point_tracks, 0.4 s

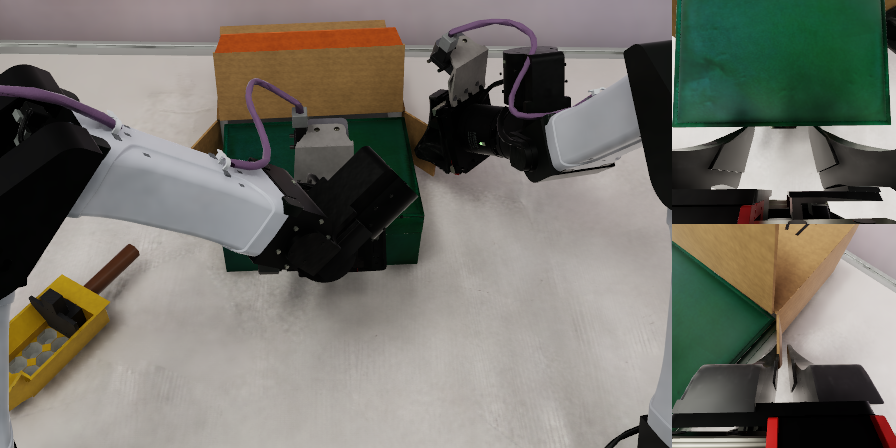R 115 -101 965, -64 -19 74, 71 -52 48, 11. L -17 25 854, -5 -18 98, 100 -5 4, 82. Camera 699, 1 -67 -74
0: (500.0, 158.1, 0.876)
1: (417.3, 151.9, 0.958)
2: (433.0, 140.4, 0.973)
10: (323.8, 270.9, 0.736)
11: (365.0, 243.4, 0.856)
12: (276.3, 248.2, 0.852)

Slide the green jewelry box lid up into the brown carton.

0: (497.9, 156.7, 0.880)
1: (415.8, 151.3, 0.962)
2: (431.4, 140.0, 0.976)
10: (325.0, 263.0, 0.747)
11: (367.9, 238.6, 0.866)
12: (279.9, 241.6, 0.864)
